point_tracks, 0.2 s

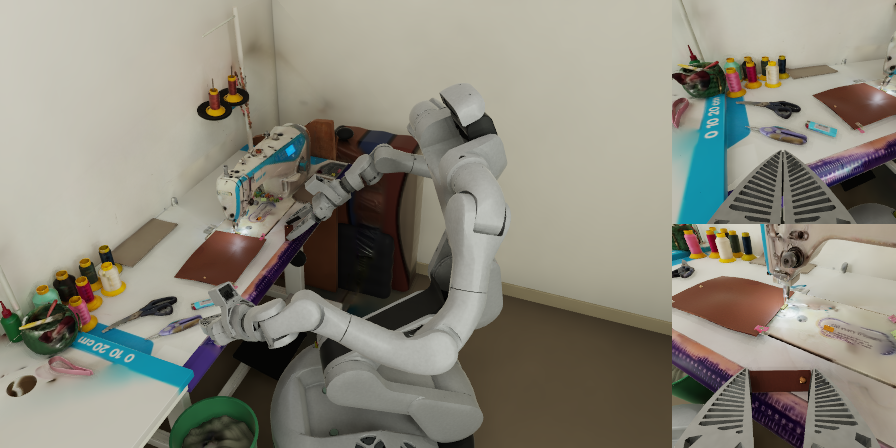R -155 17 1818, -76 58 29, -11 -56 82, 81. L -329 247 1341, -62 15 77, 67 -42 61, 0. Base. Camera 1057, 0 -83 -56
0: (317.0, 208.2, 1.783)
1: (290.8, 237.6, 1.777)
2: (289.8, 220.8, 1.860)
10: (226.3, 322.7, 1.249)
11: (207.5, 321.0, 1.348)
12: (200.9, 325.3, 1.335)
base: (0.000, 0.000, 0.000)

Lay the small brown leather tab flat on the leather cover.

0: (317.0, 208.2, 1.783)
1: (290.8, 237.2, 1.779)
2: (289.8, 221.2, 1.857)
